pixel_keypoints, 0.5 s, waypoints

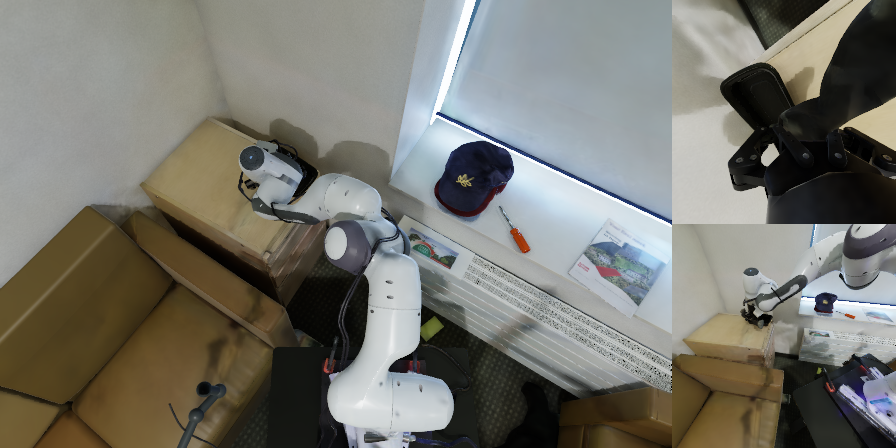R -235 -153 1503, -2 7 100, -88 48 -6, 61. Camera 1365, 0 -46 -89

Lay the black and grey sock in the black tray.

R448402529449409526442421523
